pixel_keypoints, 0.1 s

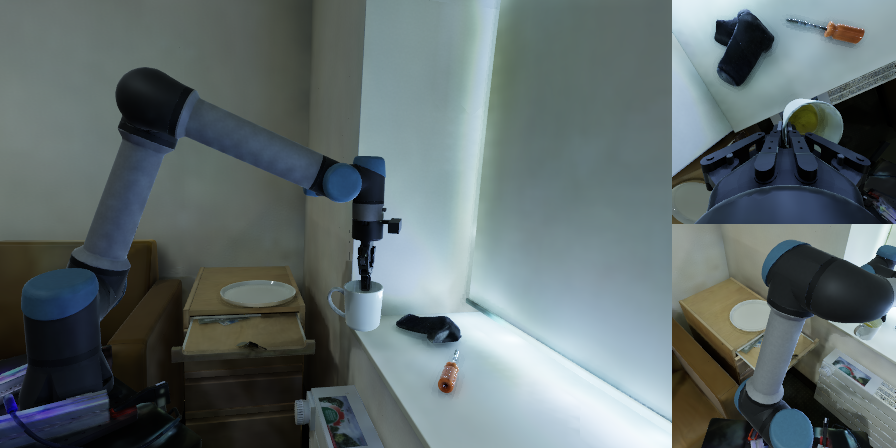R 73 142 1022, -2 99 13, -22 13 -97, 6. Camera 508, 2 -99 -14

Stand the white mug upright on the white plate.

R489505536488575531487577538
